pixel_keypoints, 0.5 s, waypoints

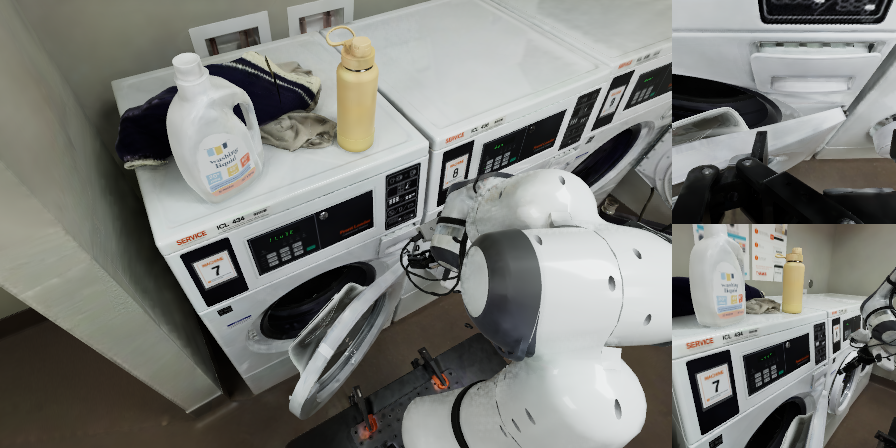R 237 73 1033, -31 2 95, 88 -38 29, 88. Camera 641, 0 -60 -80

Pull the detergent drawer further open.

done
